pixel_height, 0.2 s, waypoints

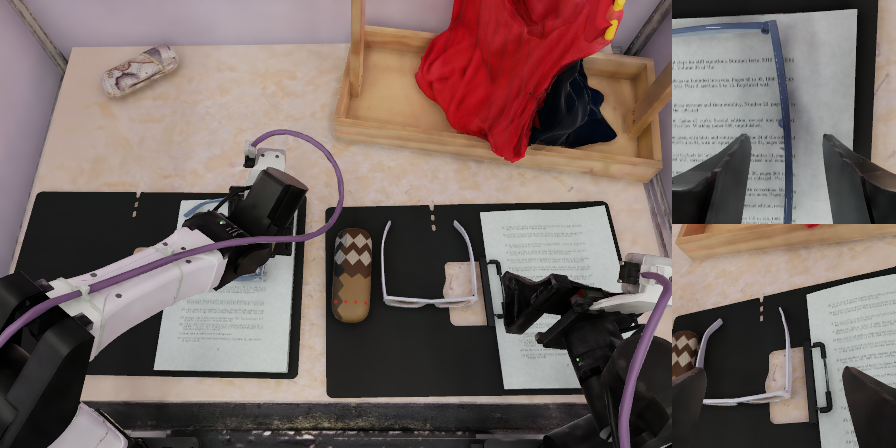R 243 636 205, -7 28 96, 95 32 -2, 87. L -139 781 343, -5 77 64, 99 11 -4, 46. Camera 841, -3 91 42, 100 3 0

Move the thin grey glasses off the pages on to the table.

R544283205 L265239039500498500499
